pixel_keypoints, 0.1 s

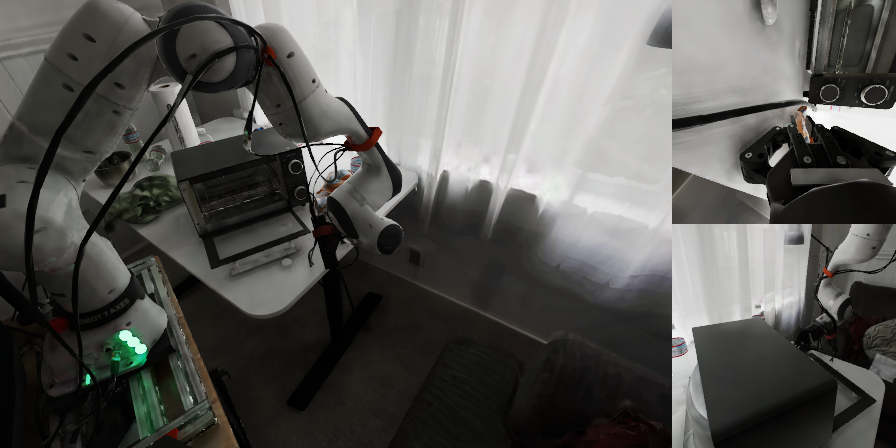R -23 -20 988, -41 -15 90, -26 -93 -27, 24. Camera 632, -6 -78 -63

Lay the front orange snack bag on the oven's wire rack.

R508497504492497502489481505
